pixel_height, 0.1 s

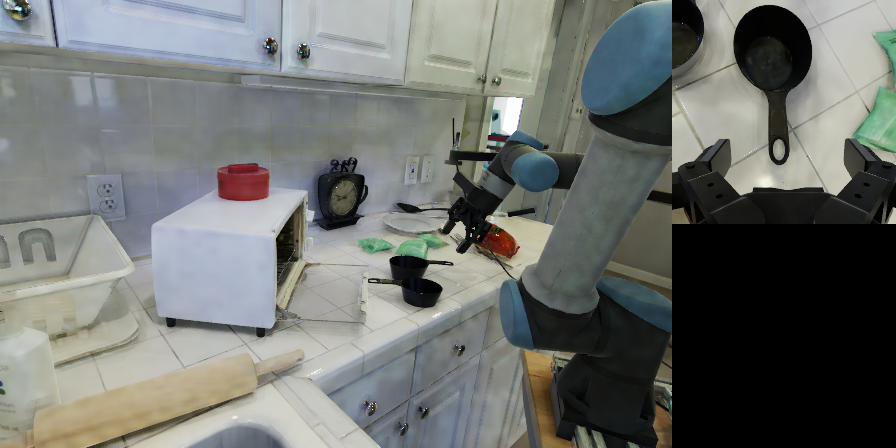R 320 328 943, -41 90 13, -16 -21 96, 85. Camera 433, 2 30 95, 100 -6 0

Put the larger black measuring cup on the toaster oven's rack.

R455244095504495501500
